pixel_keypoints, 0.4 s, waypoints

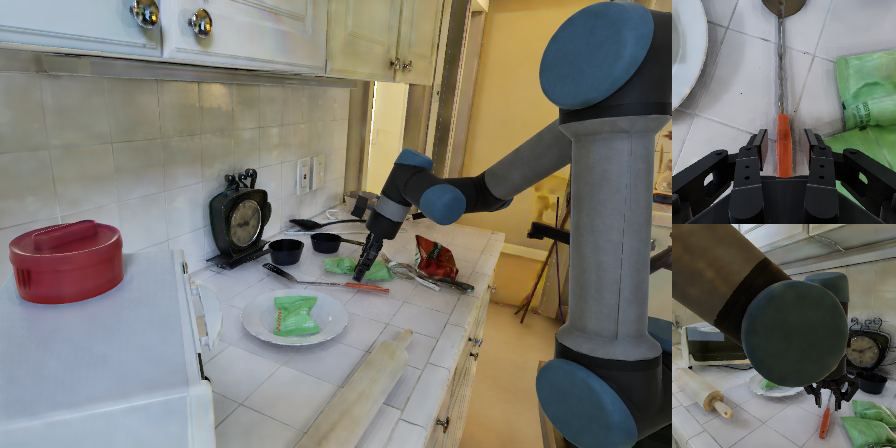R 56 110 1009, -40 86 33, 13 -31 94, 33. Camera 461, 6 -95 -31

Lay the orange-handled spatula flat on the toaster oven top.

R541518507519591502520575509
